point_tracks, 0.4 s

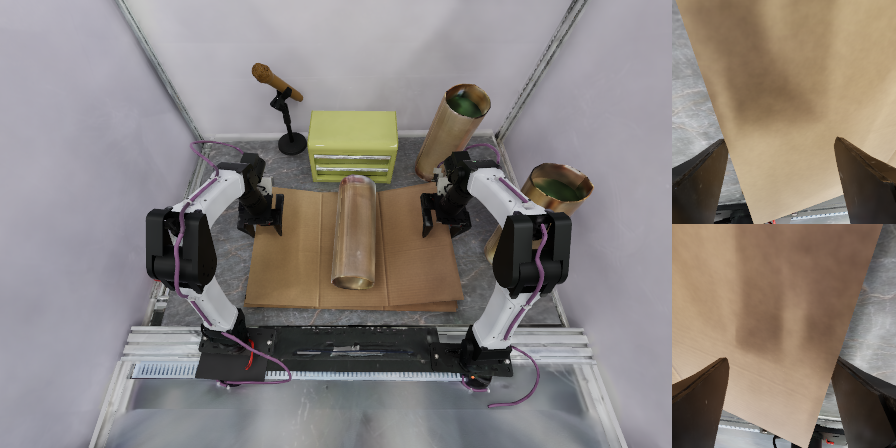R 297 25 876, -11 45 89, 99 6 9, 76. L -207 22 895, 11 43 90, 99 -6 -10, 77. Camera 853, -3 -49 -87
0: (456.4, 212.8, 0.769)
1: (421.4, 231.5, 0.871)
2: (453.1, 233.4, 0.880)
10: (252.1, 213.0, 0.787)
11: (282.6, 230.5, 0.890)
12: (251.2, 232.3, 0.900)

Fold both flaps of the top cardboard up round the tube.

0: (462.2, 207.9, 0.748)
1: (424.5, 226.1, 0.850)
2: (456.4, 228.1, 0.862)
10: (245.2, 208.5, 0.761)
11: (280.5, 225.3, 0.859)
12: (249.3, 228.6, 0.876)
